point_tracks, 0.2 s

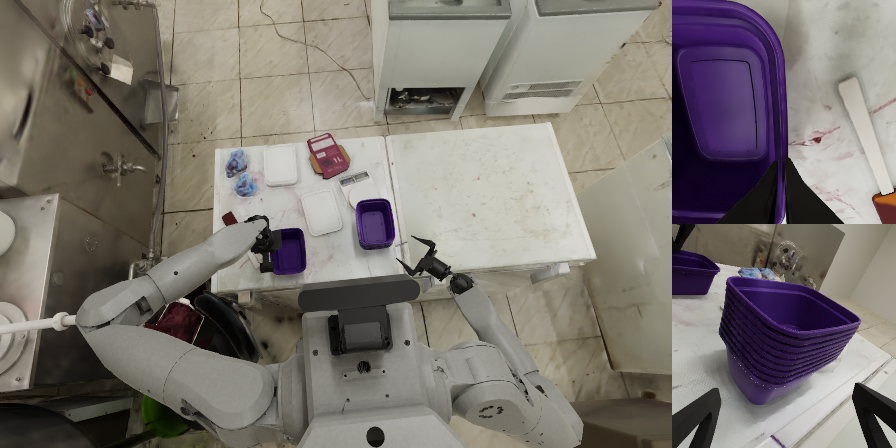R 242 85 1265, -79 -52 32, 54 -84 -6, 89. L -230 86 1295, 1 35 94, -99 11 -3, 5. Camera 1331, -1 -34 -94
0: (437.2, 268.5, 1.227)
1: (397.9, 262.1, 1.268)
2: (415.3, 235.4, 1.262)
10: (264.0, 238.0, 1.183)
11: (266.9, 249.0, 1.295)
12: (274.1, 248.2, 1.296)

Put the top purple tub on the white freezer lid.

0: (437.2, 268.6, 1.227)
1: (397.8, 262.3, 1.268)
2: (415.3, 235.5, 1.262)
10: (264.9, 238.1, 1.186)
11: (268.2, 249.2, 1.298)
12: (273.9, 248.7, 1.299)
